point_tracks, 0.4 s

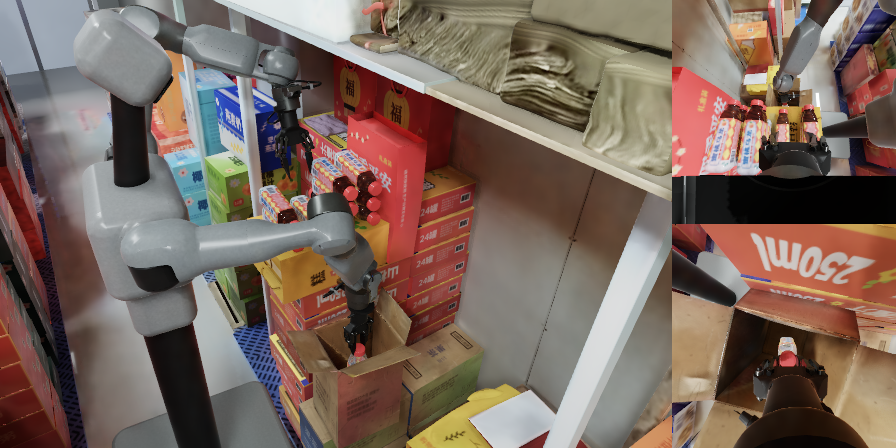R 65 376 1479, 0 83 55, 74 -37 56, 38. L -102 -145 1376, 18 95 27, -86 29 -42, 65. Camera 1428, 0 -83 -55
0: (358.9, 320.3, 1.412)
1: (350.8, 354.2, 1.462)
2: (364.6, 344.2, 1.495)
10: (290.7, 129.6, 1.343)
11: (285.8, 176.0, 1.358)
12: (312.9, 168.7, 1.394)

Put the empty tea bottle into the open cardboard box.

0: (359.3, 326.7, 1.426)
1: (353.0, 359.1, 1.479)
2: (363.7, 351.2, 1.505)
10: (290.8, 129.6, 1.343)
11: (285.8, 176.1, 1.357)
12: (313.0, 168.7, 1.394)
